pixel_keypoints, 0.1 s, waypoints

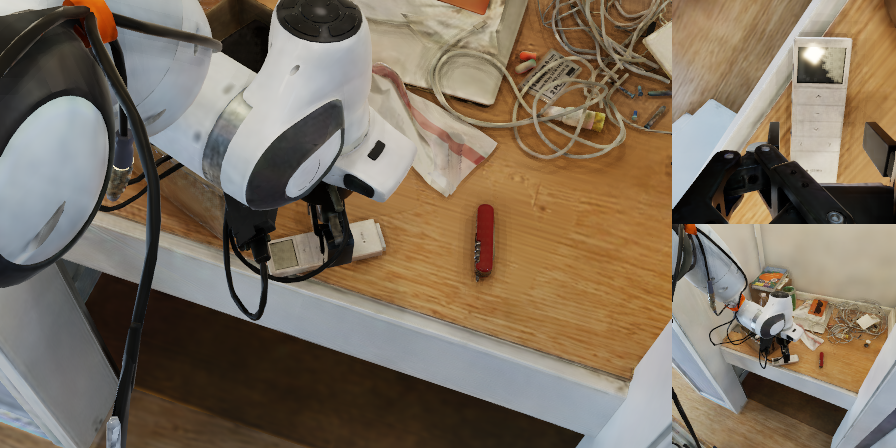R -13 11 1025, 0 51 86, -26 -83 49, 64. Camera 930, 0 -51 -86

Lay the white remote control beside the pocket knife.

R484427498494564499477473497
